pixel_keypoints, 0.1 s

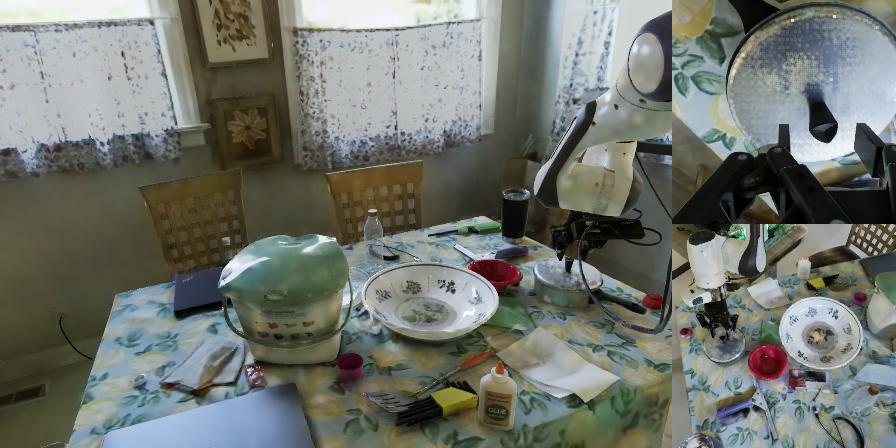R 602 81 1071, 11 75 66, -99 3 13, 51. Camera 629, -7 -93 -37

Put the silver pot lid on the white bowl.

R744501514744553514718553513
